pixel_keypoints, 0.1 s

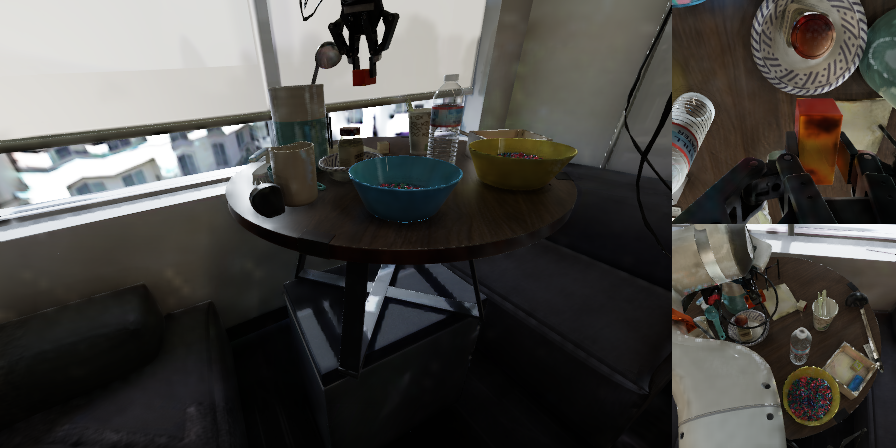R 59 -314 556, 12 80 59, -87 -20 45, 29. Camera 202, -6 -88 -47

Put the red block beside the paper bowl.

R537172565544277565536279541
